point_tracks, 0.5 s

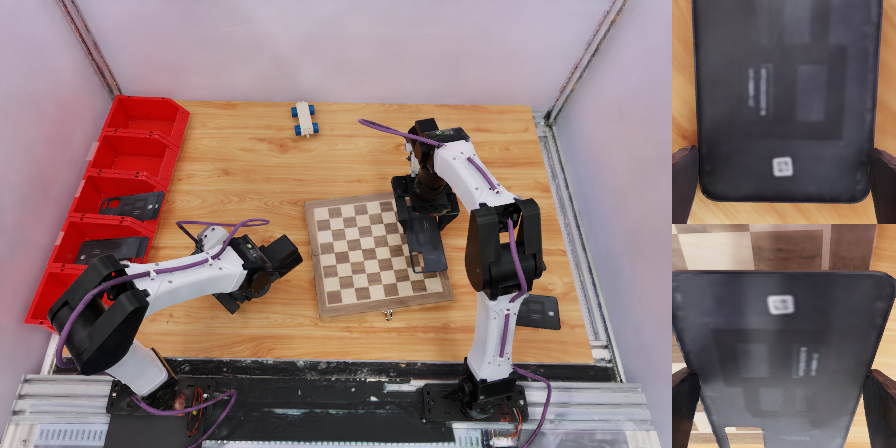R 190 2 1050, -2 45 89, 99 -8 6, 76. L -198 124 1014, -42 -1 91, 66 -69 30, 76. Camera 992, 1 -49 -87
0: (433.4, 197.8, 0.943)
1: (400.8, 226.8, 1.047)
2: (443.7, 223.2, 1.053)
10: (258.0, 290.1, 0.905)
11: (258.7, 266.2, 1.028)
12: (226.2, 298.7, 1.000)

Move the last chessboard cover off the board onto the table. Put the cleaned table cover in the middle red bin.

0: (406.6, 204.0, 0.920)
1: (378.5, 229.6, 1.028)
2: (416.7, 232.9, 1.027)
10: (238.7, 263.8, 0.876)
11: (237.6, 246.4, 0.997)
12: (211.9, 278.1, 0.972)
